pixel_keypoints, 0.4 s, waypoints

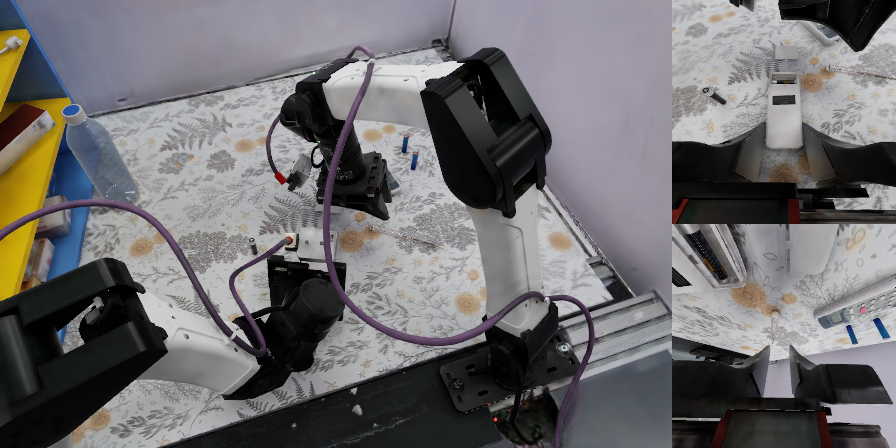R 75 -30 799, 25 56 79, 22 -83 51, 31. L -37 88 769, 11 -55 83, 99 9 -7, 55. Camera 702, 0 -57 -82

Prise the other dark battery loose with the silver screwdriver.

R539412511547503504554473502 L465663500495583501459579499
